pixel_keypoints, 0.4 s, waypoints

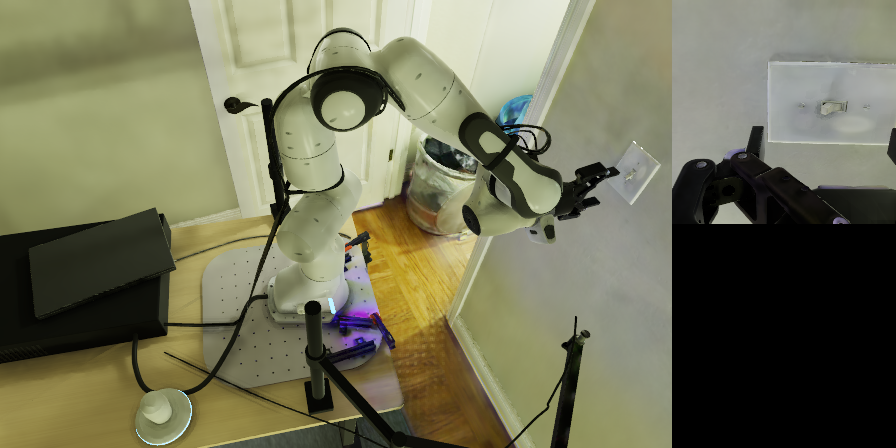R 605 -85 1039, 95 -22 20, 1 -64 -77, 84. Camera 1073, 0 -63 -78

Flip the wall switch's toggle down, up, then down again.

R719460495755465496775417495
